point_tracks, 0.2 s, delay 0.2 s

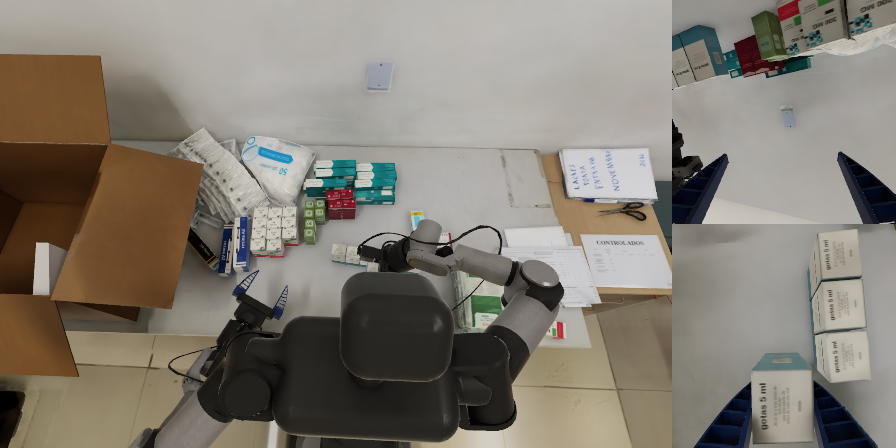R 127 156 1133, -38 34 86, 21 -87 44, 41. L -200 176 1054, 41 -76 50, -88 -47 0, 96. Camera 1218, -1 -41 -91
0: (393.5, 262.2, 1.030)
1: (372.9, 279.8, 1.119)
2: (375.8, 262.6, 1.146)
10: (249.8, 316.2, 0.993)
11: (254.3, 272.3, 1.054)
12: (287.4, 290.2, 1.053)

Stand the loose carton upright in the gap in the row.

0: (398.5, 264.3, 1.033)
1: (378.5, 280.7, 1.125)
2: (380.7, 265.0, 1.149)
10: (249.9, 316.2, 0.993)
11: (254.3, 272.3, 1.054)
12: (287.5, 290.2, 1.053)
